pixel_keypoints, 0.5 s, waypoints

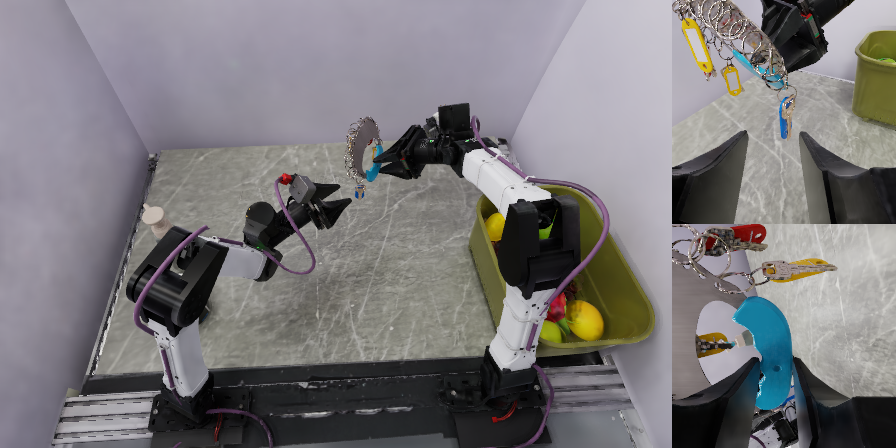R 110 -146 900, -72 -10 69, 47 65 59, 27. L 9 -68 856, 80 -59 13, 57 68 -46, 44. Camera 881, -2 -57 -82

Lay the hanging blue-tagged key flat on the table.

R590408500544405509548414491 L464485530516470516508443518
